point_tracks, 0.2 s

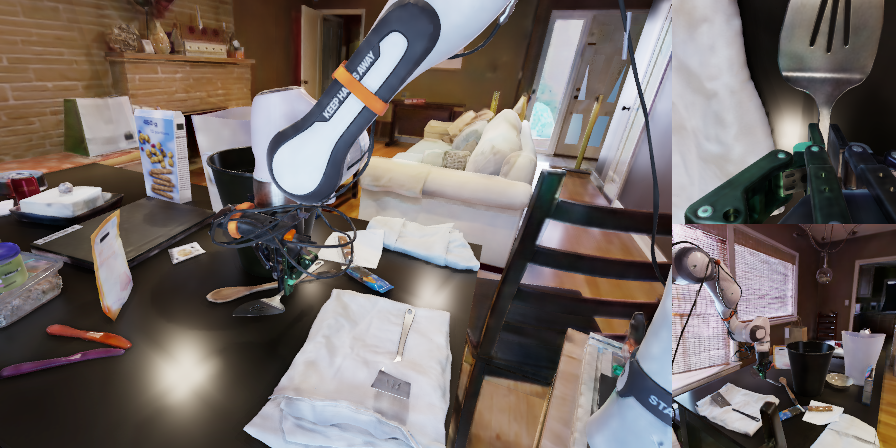R -94 117 670, -2 91 42, -88 -22 43, 11. Camera 479, 4 -91 -41
0: (282.6, 228.6, 0.619)
1: (292.3, 289.0, 0.663)
2: (278.6, 284.0, 0.676)

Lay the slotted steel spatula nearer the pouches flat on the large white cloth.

0: (313.6, 229.3, 0.600)
1: (317.6, 291.1, 0.645)
2: (307.7, 288.2, 0.652)
